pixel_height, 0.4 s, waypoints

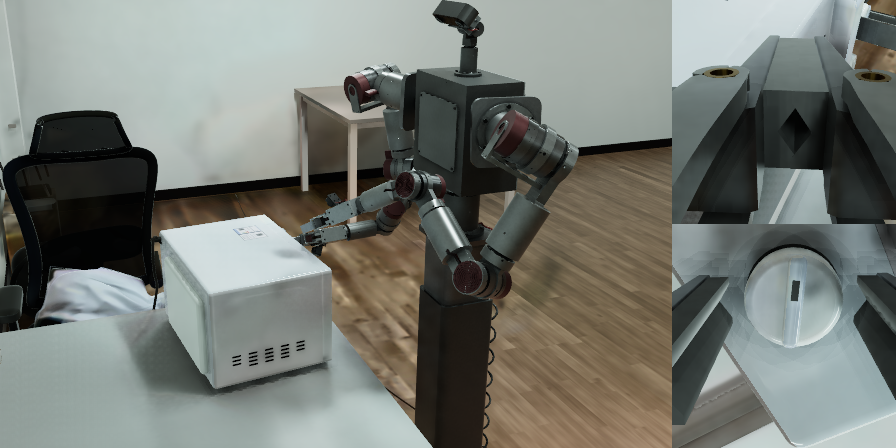R -166 801 2022, -90 1 -44, 39 -45 -80, 49. L -71 680 1842, -66 50 56, 65 0 76, 0. Camera 977, 0 34 94, 100 0 0

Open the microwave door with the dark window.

R279245177500500500501 L308227296
